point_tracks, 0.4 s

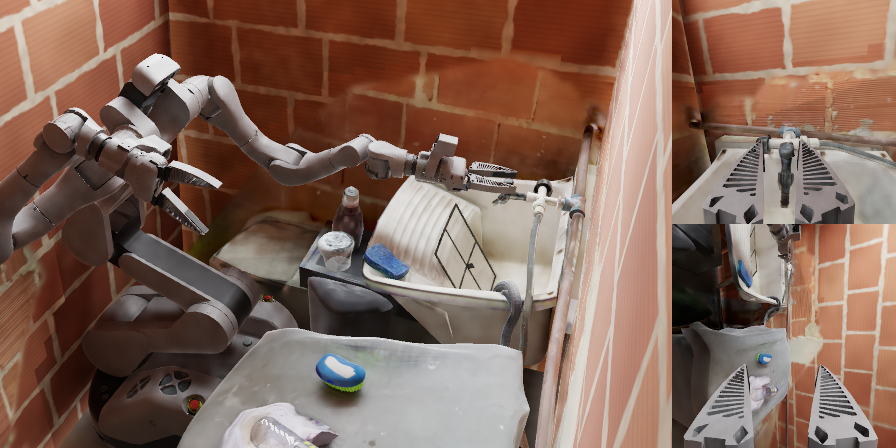R -256 -32 1457, 87 48 -8, 32 -69 -65, 119. L 438 -107 1818, 98 18 -13, -21 59 -78, 61. Camera 1088, 0 -83 -56
0: (158.3, 179.4, 1.467)
1: (202.1, 231.3, 1.502)
2: (216.3, 183.0, 1.412)
10: (462.6, 173.3, 1.833)
11: (509.8, 190.2, 1.787)
12: (510.5, 172.9, 1.849)

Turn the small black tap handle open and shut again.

10: (463.0, 182.5, 1.798)
11: (514.4, 191.4, 1.778)
12: (504.9, 175.3, 1.846)
